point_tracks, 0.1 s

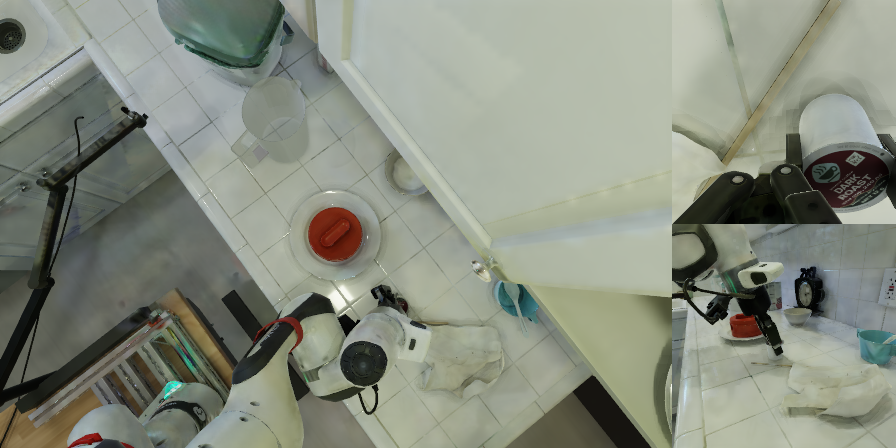R 142 186 969, 30 -7 95, -49 -87 9, 43. Camera 1015, 0 -10 -99
0: (389.2, 320.8, 0.855)
1: (405.5, 318.2, 0.966)
2: (391.6, 293.6, 0.972)

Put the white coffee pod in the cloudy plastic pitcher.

0: (389.0, 320.8, 0.853)
1: (400.9, 310.5, 0.967)
2: (395.7, 301.4, 0.969)
